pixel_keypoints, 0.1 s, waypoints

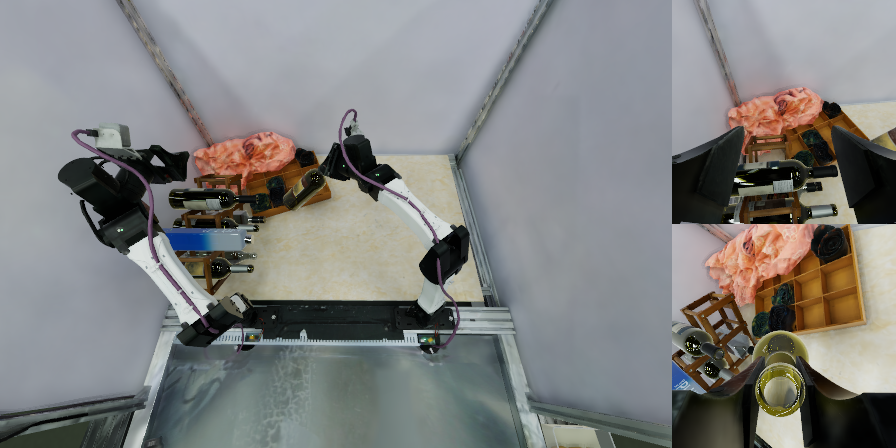R -33 -184 847, -53 -42 73, 78 8 61, 29. L -416 -175 634, 10 -88 47, 99 8 -8, 86. Camera 973, -2 -47 -88

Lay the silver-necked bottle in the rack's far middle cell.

R503430517481407512484411495 L308452498353395499310391500
